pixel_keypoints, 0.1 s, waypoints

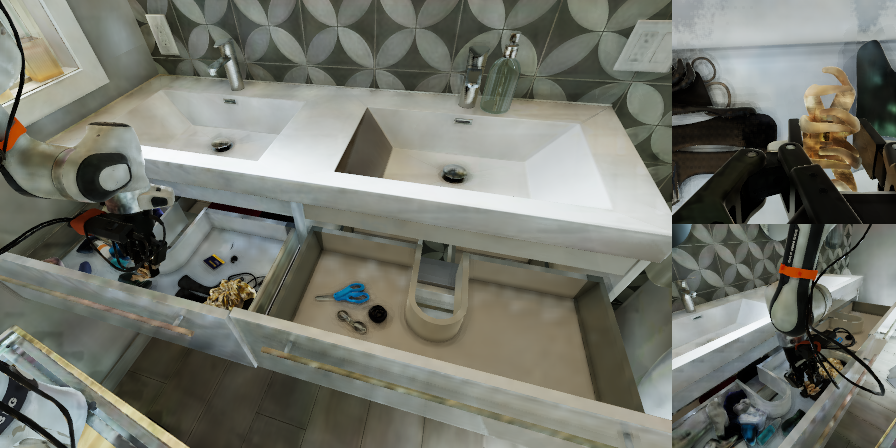R -455 111 792, -4 89 45, -94 -19 29, 39. Camera 450, -6 -70 -71

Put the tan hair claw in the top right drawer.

R300500489314569496308565482
